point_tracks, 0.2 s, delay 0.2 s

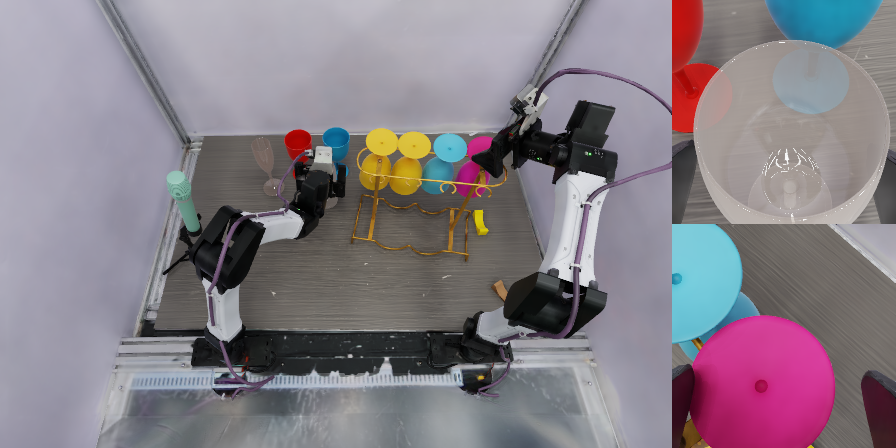R 345 -177 791, -59 -43 68, 72 -66 21, 87. L -37 -141 1051, 11 -70 71, 99 9 -7, 86. Camera 973, -3 -49 -87
0: (543.7, 161.7, 0.709)
1: (475.2, 159.7, 0.780)
2: (505.4, 130.5, 0.802)
10: (317.8, 202.9, 0.966)
11: (341.4, 177.7, 1.047)
12: (305.9, 174.9, 1.055)

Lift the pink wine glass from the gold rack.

0: (537.7, 164.2, 0.718)
1: (470.4, 162.8, 0.789)
2: (500.4, 134.4, 0.813)
10: (318.0, 203.9, 0.967)
11: (341.5, 178.8, 1.049)
12: (305.9, 176.0, 1.056)
